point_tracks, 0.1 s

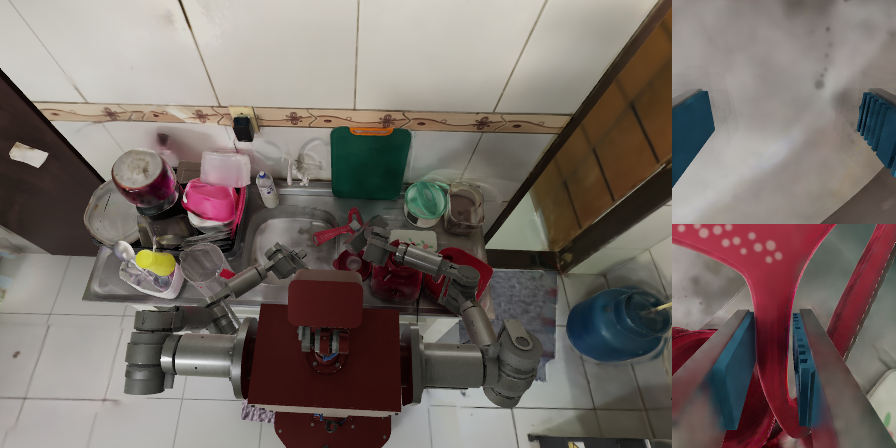R 72 40 1406, -19 5 98, 74 -65 18, 18. L -130 159 1523, 23 23 95, 73 60 -33, 73. Camera 1508, -1 -46 -89
0: (365.2, 234.4, 1.289)
1: (352.4, 238.8, 1.403)
2: (360.2, 231.9, 1.410)
10: (291.7, 260.8, 1.409)
11: (310.8, 272.9, 1.507)
12: (293.8, 257.7, 1.538)

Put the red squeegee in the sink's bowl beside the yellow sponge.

0: (365.2, 234.4, 1.289)
1: (354.2, 237.2, 1.404)
2: (358.3, 233.5, 1.408)
10: (290.1, 257.4, 1.364)
11: (309.9, 270.4, 1.462)
12: (292.4, 254.4, 1.493)
